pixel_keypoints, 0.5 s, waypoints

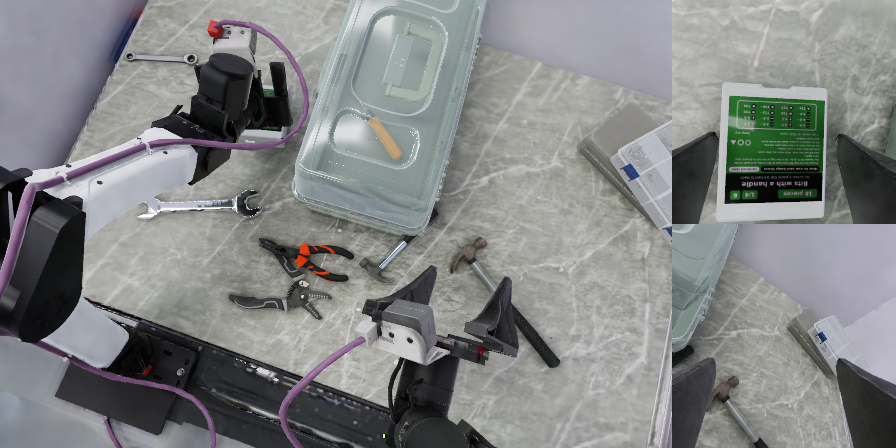R 152 67 516, 28 -94 21, 74 7 -66, 89. L -133 -217 762, 14 -62 77, 99 3 -16, 88. Camera 763, 1 -21 -98

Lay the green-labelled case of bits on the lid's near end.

R605734499588572500674593499 L413374538457333549395327526
